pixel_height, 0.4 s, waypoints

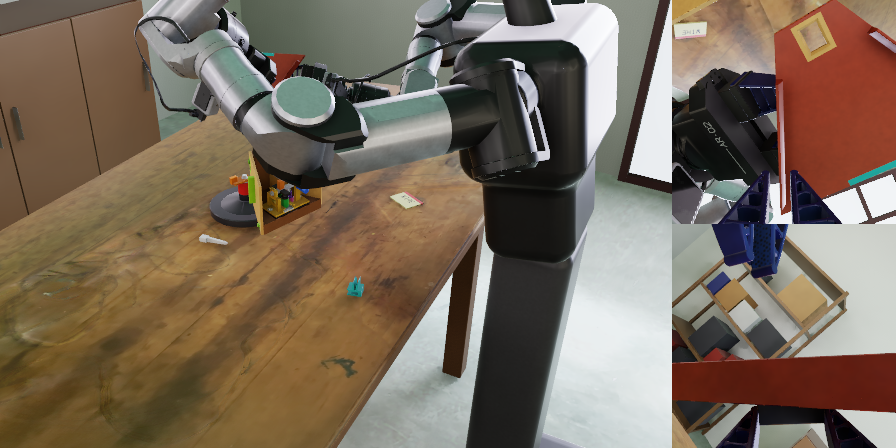R -132 455 1275, -97 -25 -3, 19 -78 60, 36. L -119 419 1200, 32 63 71, -74 -31 60, 13. Camera 788, 0 51 86, 100 0 0

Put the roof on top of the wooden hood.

R267088327521499494464 L264049424493489511500
